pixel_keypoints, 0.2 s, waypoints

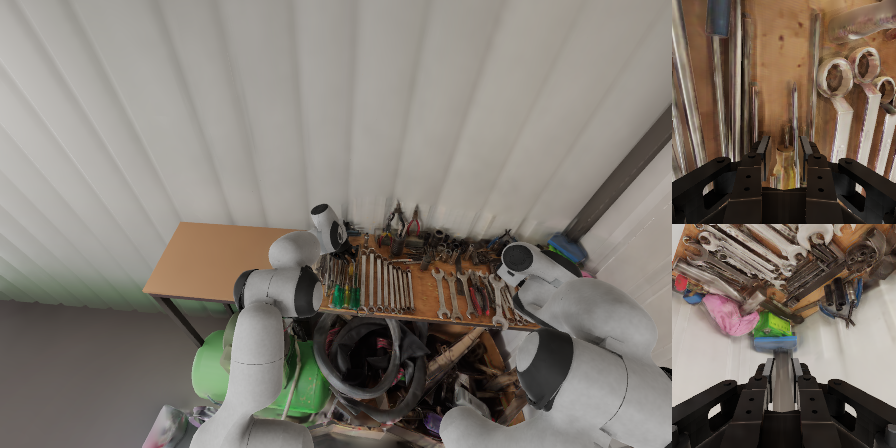R 659 118 1041, 61 10 78, -58 -62 53, 15. L 60 157 1349, 37 65 67, 92 -17 -34, 25. Camera 1146, 1 -66 -75

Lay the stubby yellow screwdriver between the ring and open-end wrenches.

R691552500 L505530500518554502511555499
